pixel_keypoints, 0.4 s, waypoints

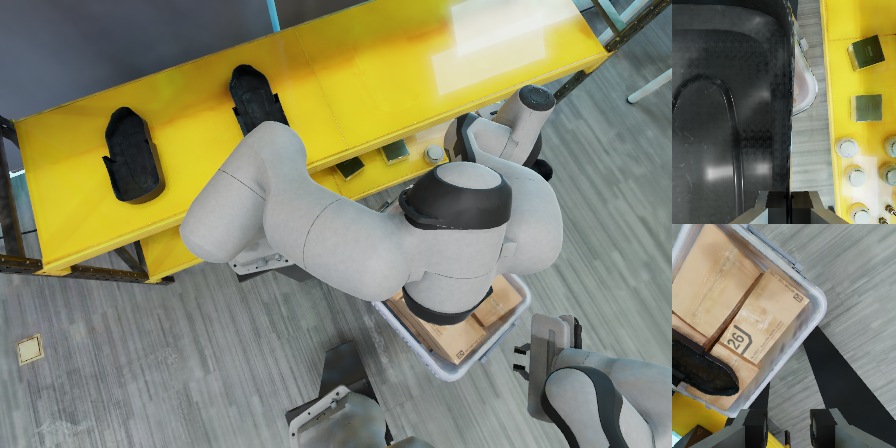R 402 296 702, -34 17 92, -20 95 -25, 23. L 409 -182 897, 7 23 97, -30 -93 24, 3. Camera 906, 0 -23 -97

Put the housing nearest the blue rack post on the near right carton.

R739723500683684501682719499 L656466516638481513640488516
